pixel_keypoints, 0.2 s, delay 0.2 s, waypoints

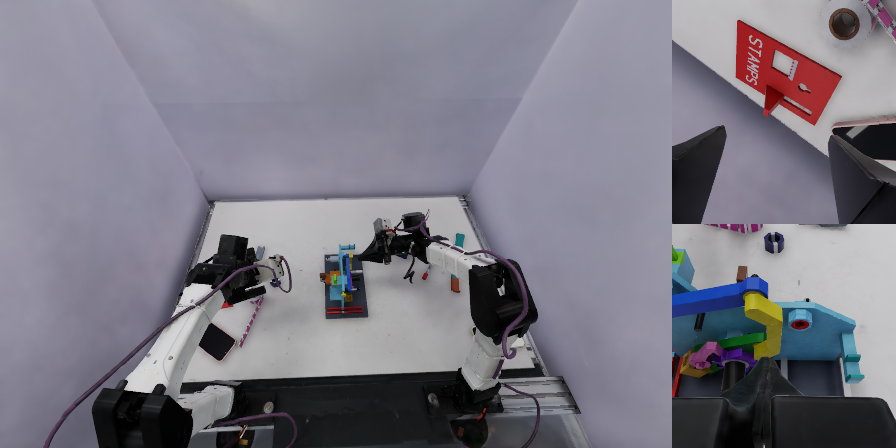R 81 105 844, -98 16 12, -5 -77 63, 0. L -294 160 769, -10 17 98, 32 94 -13, 78. Camera 878, 0 -62 -79

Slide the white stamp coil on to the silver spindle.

R563541499526553500525545501 L406578576406612537418571569
